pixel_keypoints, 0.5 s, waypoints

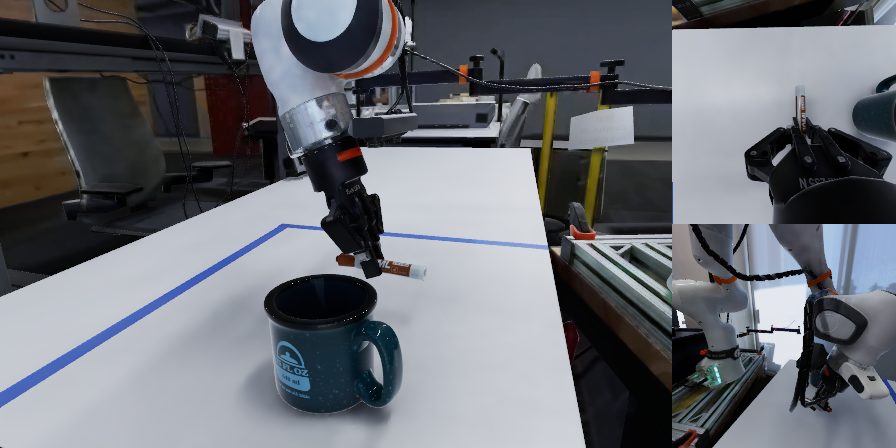R 50 54 575, 37 93 9, -44 26 -86, 17. Camera 273, -4 -96 -29

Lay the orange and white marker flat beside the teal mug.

R502463518538583509532592536
